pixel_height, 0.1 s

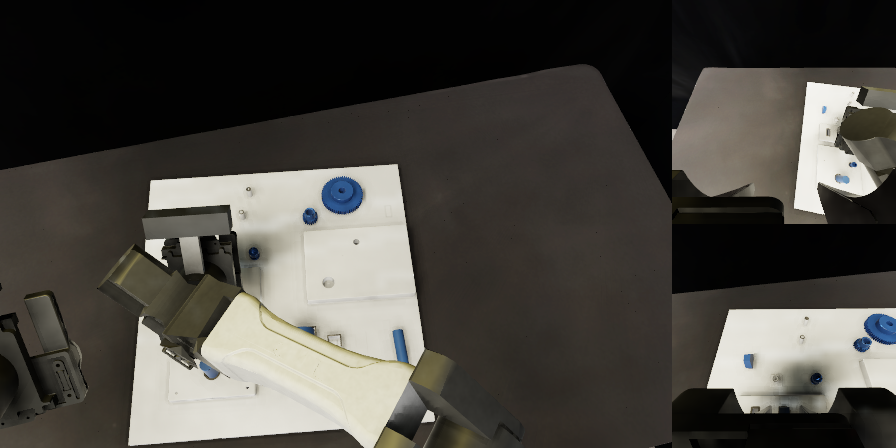R -163 715 276, -5 65 76, 100 0 7, 33. L -292 544 121, -19 70 69, 97 2 25, 74. Camera 754, 0 89 45, 100 1 0

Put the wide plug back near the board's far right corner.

R217283034500500501501 L035367210500500500500
